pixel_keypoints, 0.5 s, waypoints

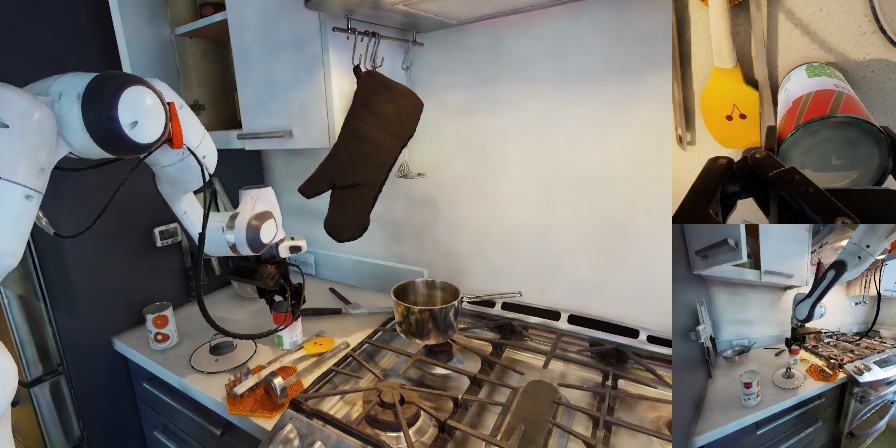R -130 233 1042, 16 92 36, -83 -8 56, 73. Camera 568, -8 -96 -26

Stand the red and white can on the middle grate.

R435525430454595442438589424
